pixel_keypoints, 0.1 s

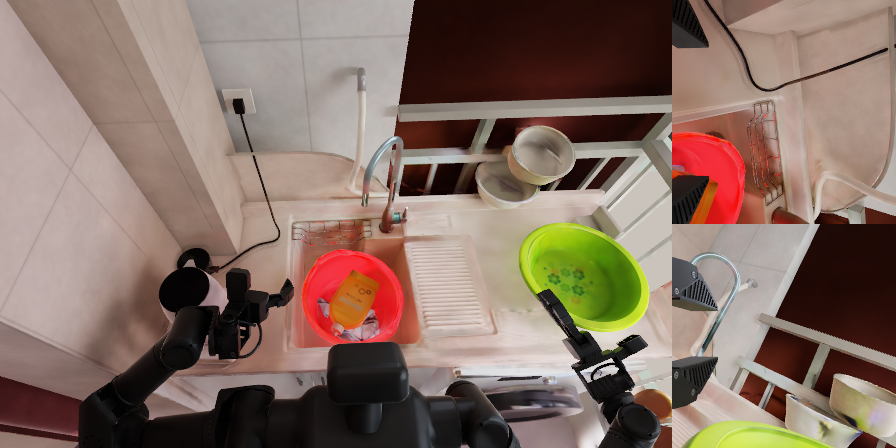R 568 192 1009, -44 -82 35, 31 23 92, 45. L -184 147 1015, 13 -32 94, 99 10 -10, 108. Camera 1366, -2 -56 -83

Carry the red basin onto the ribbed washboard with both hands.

R724638515692587504687586513 L419613500456584500411576500
